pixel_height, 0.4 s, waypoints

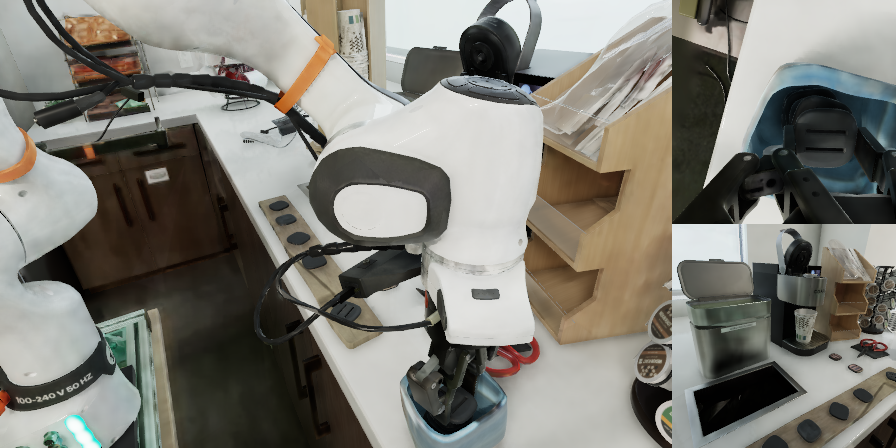R 98 417 317, -1 100 0, 76 1 65, 44. Camera 478, -4 49 87, 100 9 0

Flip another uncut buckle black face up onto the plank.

R452401059499501499515
